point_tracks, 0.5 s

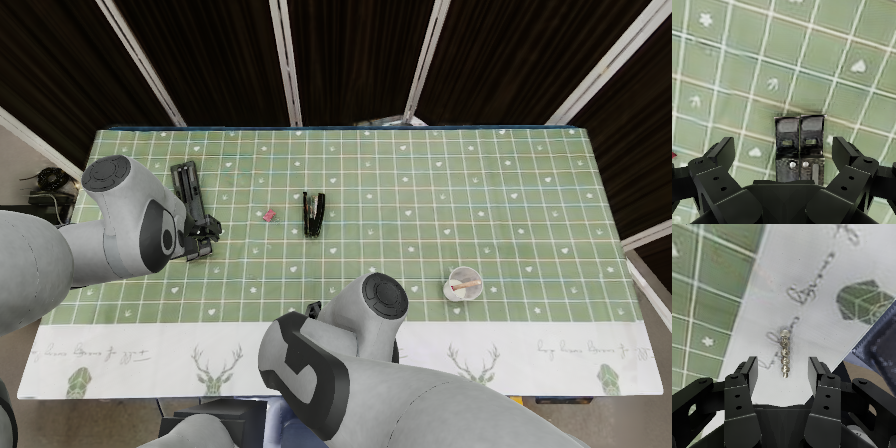R -44 250 747, -34 47 81, 39 86 -34, 45. L -319 43 820, 3 36 93, -96 27 -8, 85. Camera 860, 0 -37 -93
0: (333.9, 331.2, 0.650)
1: (308.7, 329.7, 0.758)
2: (320.5, 360.2, 0.736)
10: (171.8, 224.1, 0.708)
11: (172.7, 249.2, 0.816)
12: (218.3, 236.6, 0.824)

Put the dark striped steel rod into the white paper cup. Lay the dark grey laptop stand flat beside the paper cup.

0: (334.7, 331.2, 0.648)
1: (309.3, 329.6, 0.757)
2: (321.0, 360.1, 0.735)
10: (166.0, 230.2, 0.709)
11: (166.1, 254.2, 0.816)
12: (212.3, 242.9, 0.825)
